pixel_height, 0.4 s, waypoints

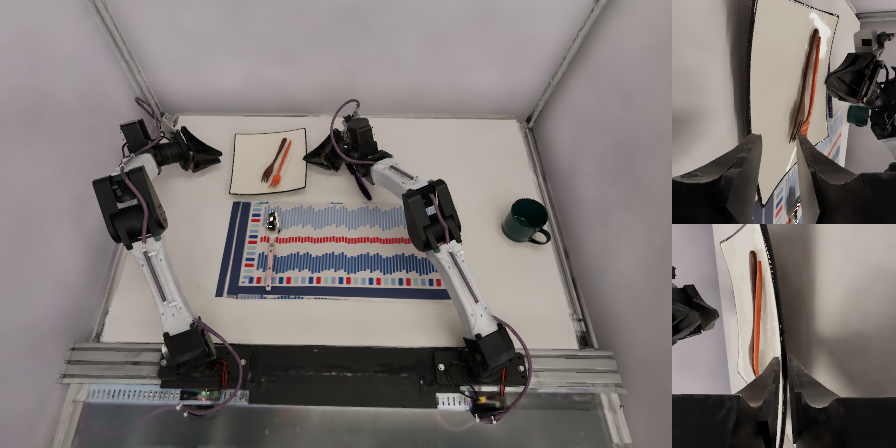R -82 909 736, -78 38 49, 44 90 0, 6. L -339 880 720, 75 37 55, 43 -90 1, 25. Camera 942, 0 87 49, 100 0 0

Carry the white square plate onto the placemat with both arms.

R309158029499502498494 L218161033497496500500
